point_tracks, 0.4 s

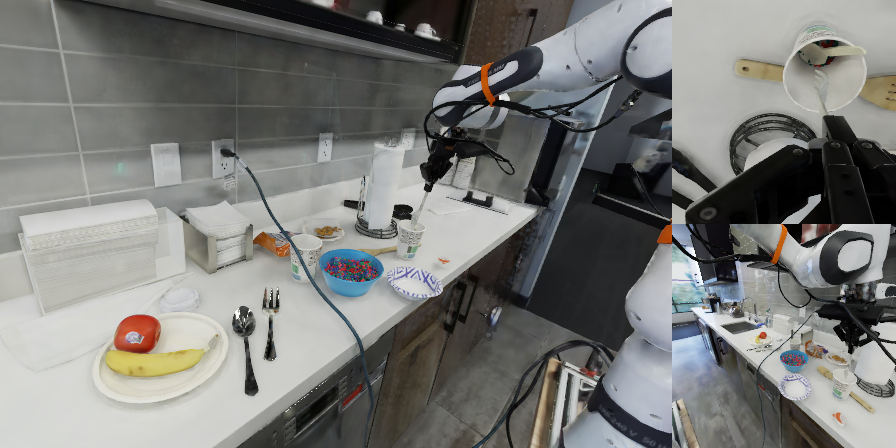R 278 -109 1039, -18 81 55, -78 22 -58, 2. Camera 535, 11 -91 -40
0: (442.4, 150.5, 0.973)
1: (430.7, 187.1, 1.045)
2: (426.1, 188.2, 1.033)

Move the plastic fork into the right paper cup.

0: (439.4, 167.3, 0.991)
1: (427.6, 201.7, 1.065)
2: (423.4, 202.9, 1.053)
